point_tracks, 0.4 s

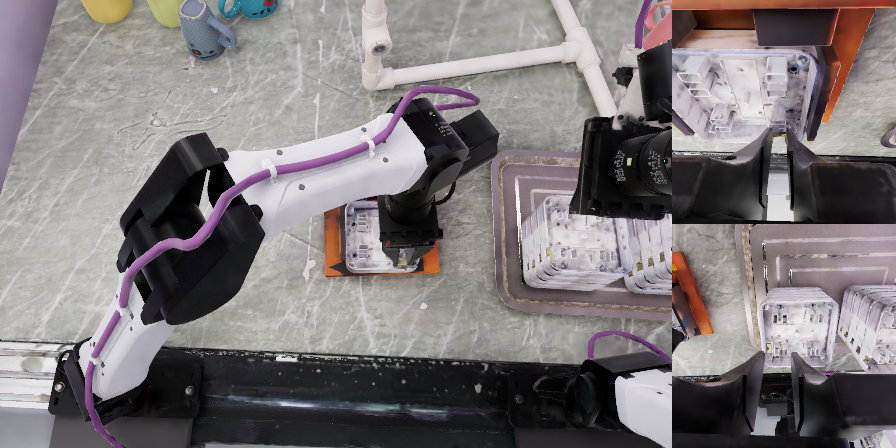R 299 -25 568, 6 -4 100, 100 7 -6, 30. L 94 43 690, 3 37 93, 100 -3 -2, 16. Camera 706, -2 -34 -94
0: (651.0, 203.0, 0.448)
1: (569.0, 201.5, 0.570)
2: (612.9, 204.4, 0.567)
10: (411.9, 222.0, 0.579)
11: (414.7, 253.4, 0.690)
12: (389.5, 254.2, 0.690)

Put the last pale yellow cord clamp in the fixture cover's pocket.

0: (651.0, 203.1, 0.449)
1: (569.0, 201.6, 0.570)
2: (612.9, 204.6, 0.567)
10: (412.6, 224.7, 0.581)
11: (412.0, 255.5, 0.693)
12: (391.7, 255.9, 0.693)
